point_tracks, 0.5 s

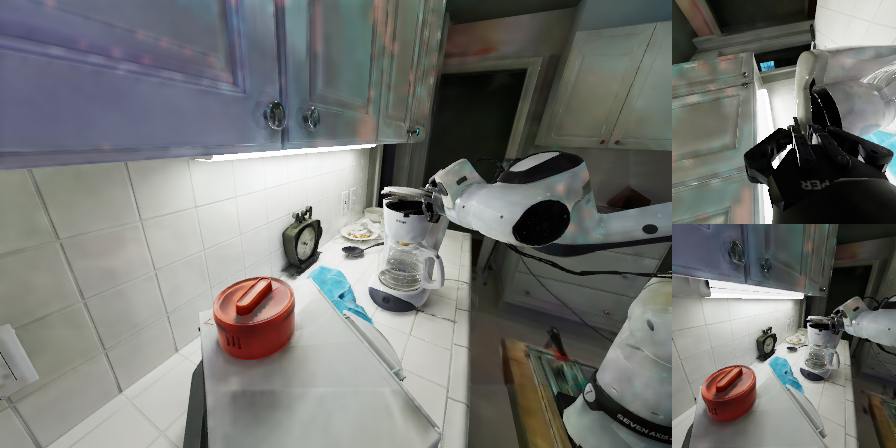R 239 -85 661, -13 -25 96, -18 96 22, 14. Camera 501, 3 -94 -35
0: (449.6, 199.4, 0.546)
1: (425.8, 186.5, 0.657)
2: (422.6, 198.8, 0.665)

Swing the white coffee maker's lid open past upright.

0: (452.4, 180.7, 0.541)
1: (426.3, 178.8, 0.658)
2: (424.2, 186.0, 0.660)
